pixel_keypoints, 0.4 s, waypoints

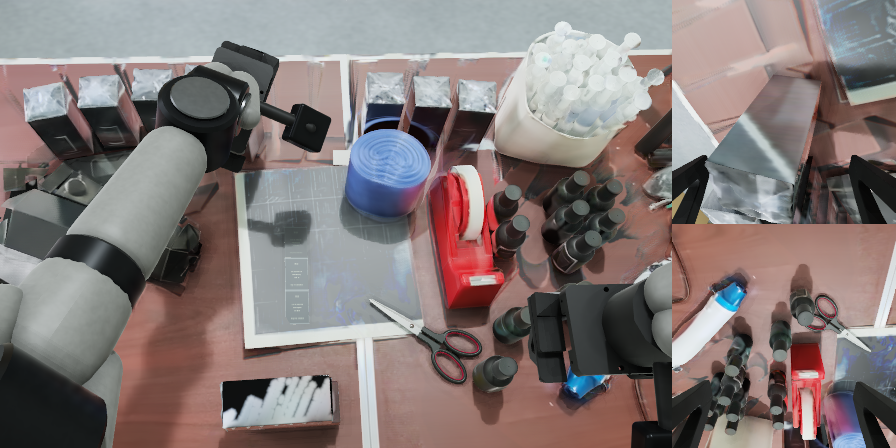R 217 106 531, -4 35 94, -100 2 -5, 89. L -124 -129 750, -12 4 99, -33 94 -8, 89. Camera 745, 4 -36 -93

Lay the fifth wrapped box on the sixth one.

L394312511384412508415284510
